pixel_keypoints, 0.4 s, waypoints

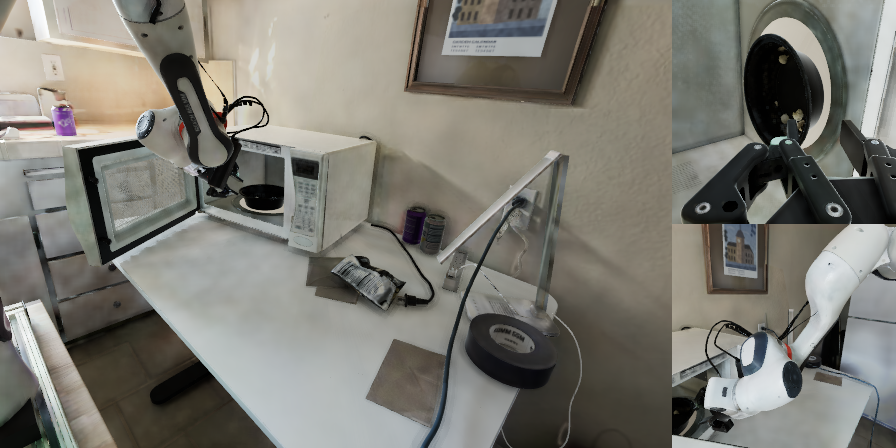R -314 -119 1038, 32 29 90, -32 93 -19, 41. Camera 461, 8 -93 -37

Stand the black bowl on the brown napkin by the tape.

R378424519405437517399458519
